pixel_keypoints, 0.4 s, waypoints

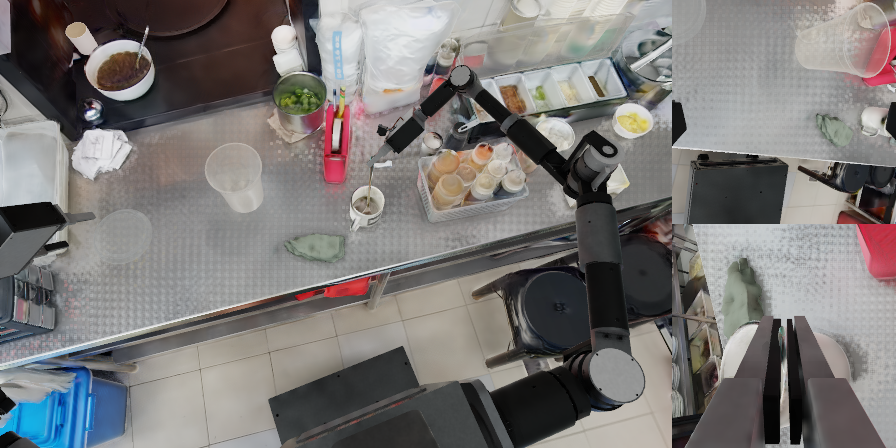R 92 -160 1152, -68 62 40, 18 -39 90, 2. L -481 13 820, 30 -15 94, 74 -59 -33, 82. Base. Camera 1157, 0 -36 -93

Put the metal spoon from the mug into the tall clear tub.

R570357494535407497536405491 L176530500255486500225534500 B500500500
